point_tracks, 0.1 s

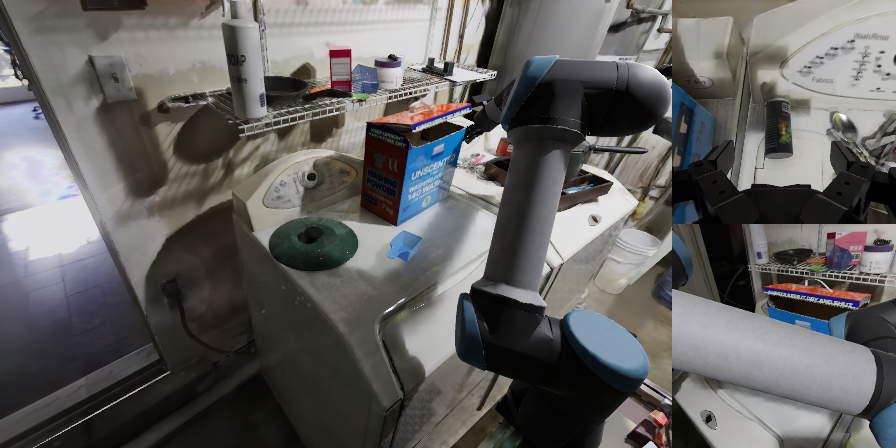R 445 -288 1178, -38 41 83, 78 -33 52, 85. Camera 560, 2 -83 -56
0: (485.2, 121.2, 1.079)
1: (451.1, 146.7, 1.151)
2: (468.3, 140.7, 1.206)

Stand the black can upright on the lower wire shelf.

0: (484.8, 121.6, 1.083)
1: (450.8, 147.1, 1.154)
2: (467.9, 141.5, 1.209)
